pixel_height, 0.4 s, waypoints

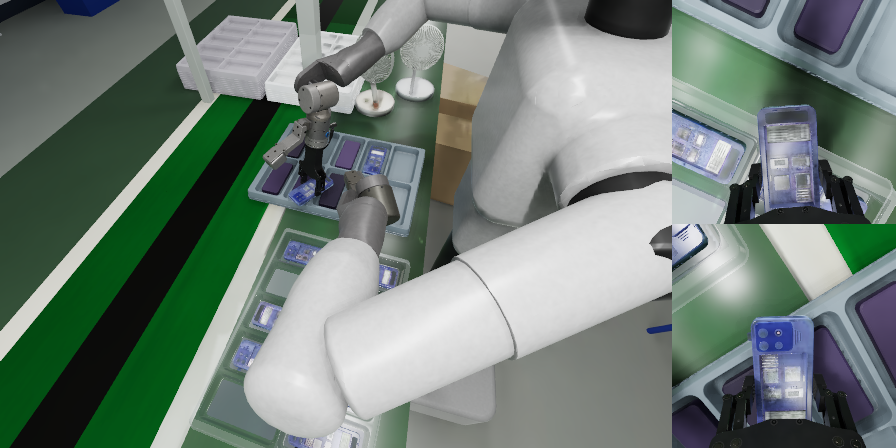R -71 646 595, -13 98 -15, -66 3 75, 55. L 52 650 407, -6 96 29, 98 0 21, 55. Camera 714, 0 81 58, 100 0 0

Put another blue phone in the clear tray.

R306215068496543499460 L321292065500455499460
